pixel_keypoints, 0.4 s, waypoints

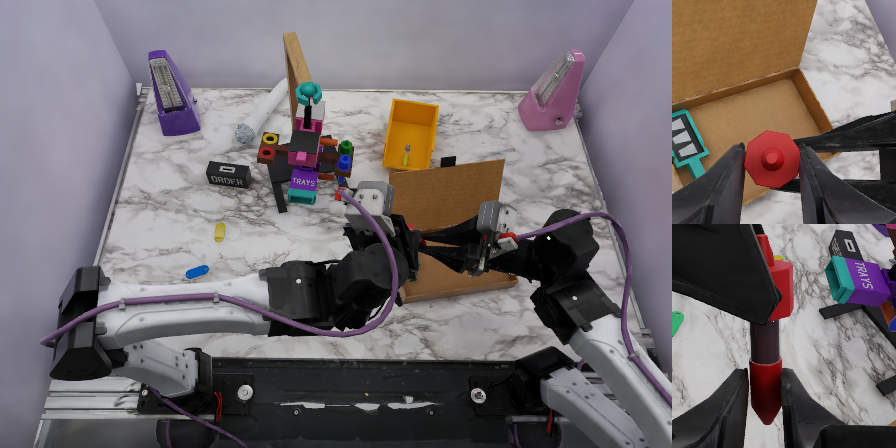R 141 28 767, -97 -22 13, 25 -93 26, 14. L 107 13 737, 44 -64 62, 84 6 -54, 23. Camera 936, 1 -50 -87

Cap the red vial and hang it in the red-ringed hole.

R665553499584559490593496502 L540600505582518508563515500
